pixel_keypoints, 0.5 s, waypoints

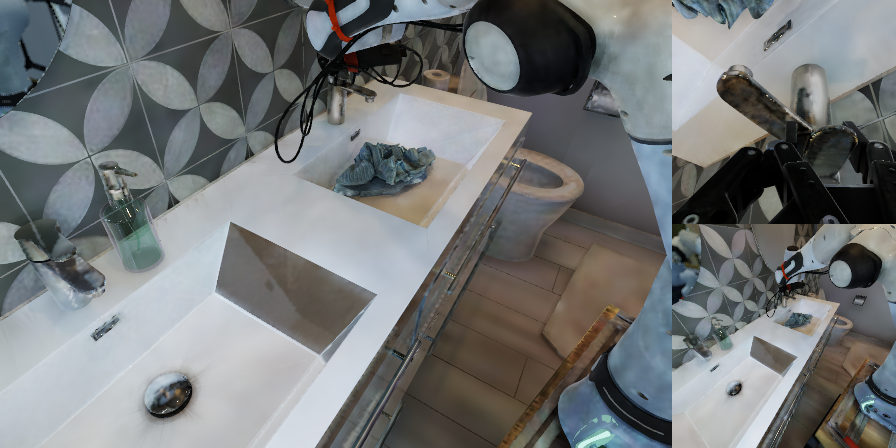R 19 -351 985, -9 35 93, -97 17 -16, 36. Camera 518, 1 -76 -65

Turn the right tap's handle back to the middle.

R541222510530277509513285490
